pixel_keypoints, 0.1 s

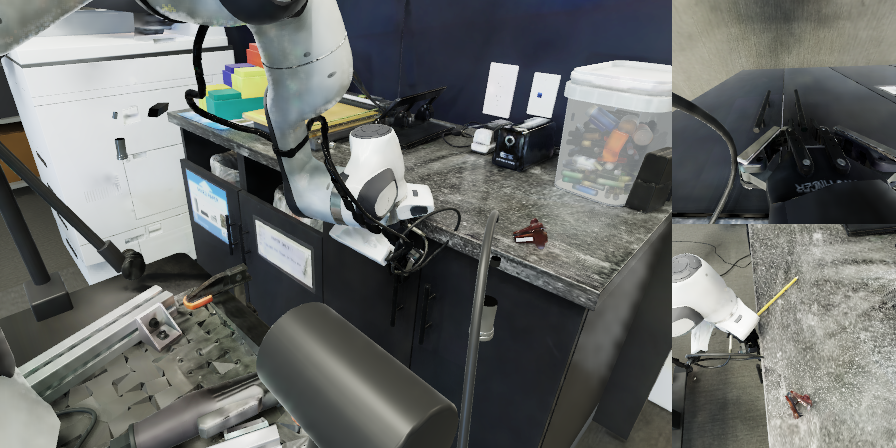R 133 104 942, 22 76 62, -68 -34 65, 33. Camera 401, 0 -88 -48

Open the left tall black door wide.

R555513505569583507553570502
